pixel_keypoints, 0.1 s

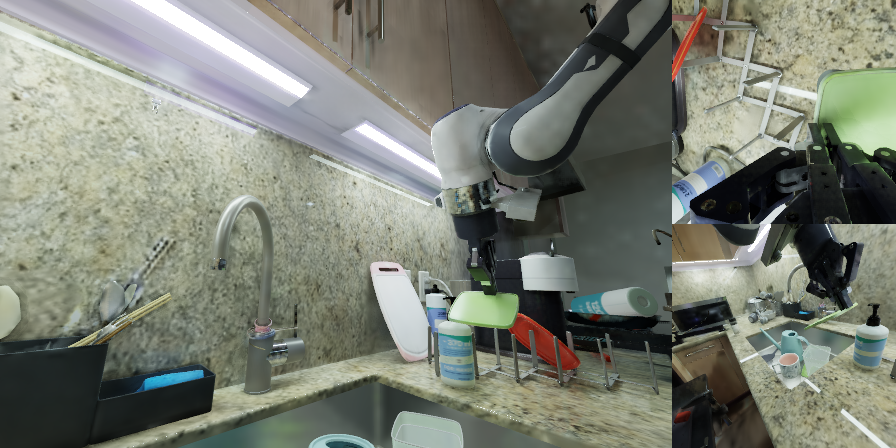R 305 127 535, 30 94 16, -61 31 -73, 6. Camera 200, 3 -98 22

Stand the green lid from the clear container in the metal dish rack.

R653496493660576508659583514
